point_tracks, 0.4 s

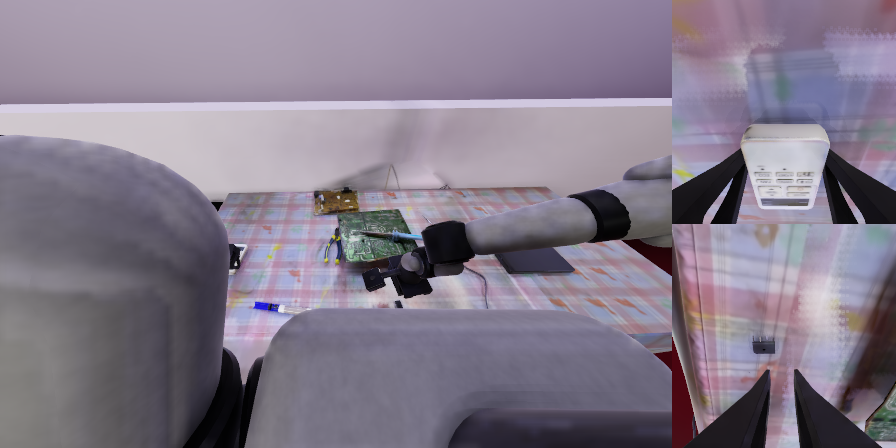R 171 175 504, 1 68 73, -19 -72 67, 19. L -348 134 609, 1 57 82, -100 -5 5, 58. Base. Camera 547, 0 -70 -72
0: (413.1, 266.2, 0.416)
1: (403.1, 296.6, 0.491)
2: (397.0, 282.6, 0.517)
10: (207.5, 248.2, 0.510)
11: (217.0, 264.5, 0.611)
12: (240.5, 266.0, 0.607)
base: (0.000, 0.000, 0.000)

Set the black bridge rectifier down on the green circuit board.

0: (415.6, 278.1, 0.416)
1: (407.3, 311.7, 0.481)
2: (398.1, 289.7, 0.522)
10: (207.6, 248.1, 0.510)
11: (219.4, 264.7, 0.610)
12: (238.1, 265.9, 0.608)
base: (0.000, 0.000, -0.001)
